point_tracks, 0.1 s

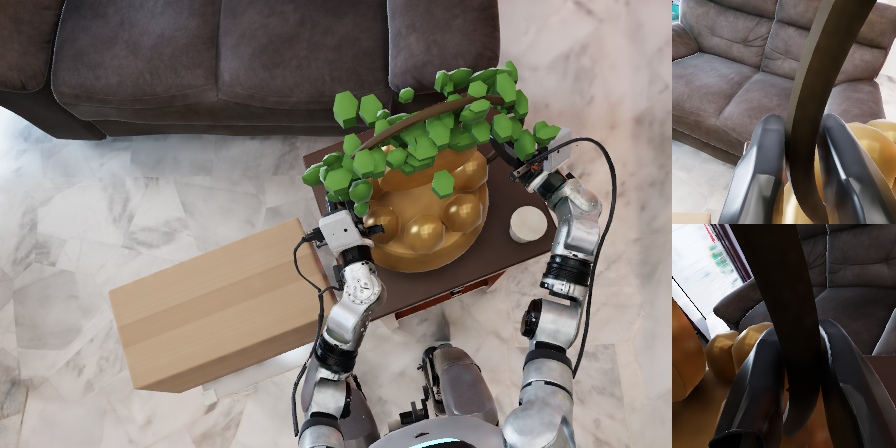R 265 -145 948, -60 -73 32, 79 -49 36, 15. L 4 -48 947, -23 -88 42, 93 -33 -18, 16. Camera 1859, -9 -26 -96
0: (552.8, 187.0, 0.909)
1: (491.9, 139.4, 0.941)
2: (506.7, 129.9, 0.954)
10: (356.9, 261.3, 0.896)
11: (349.1, 190.6, 0.944)
12: (328.3, 198.3, 0.950)

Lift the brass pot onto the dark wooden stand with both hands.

0: (557.1, 184.1, 0.905)
1: (500.1, 132.5, 0.935)
2: (508.7, 126.9, 0.942)
10: (361.5, 259.0, 0.891)
11: (349.7, 187.3, 0.932)
12: (338.2, 191.4, 0.936)
